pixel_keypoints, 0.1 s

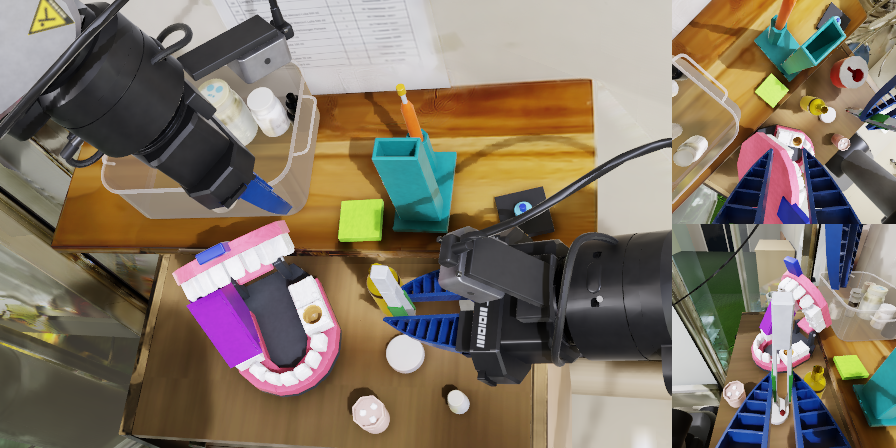R 58 74 683, -78 11 61, 17 -91 38, 16. L -61 -23 703, 55 42 72, 53 49 -69, 30. Camera 717, -28 -44 -85

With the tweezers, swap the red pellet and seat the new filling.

R737589495599638491601589488 L337359500446483498418440502
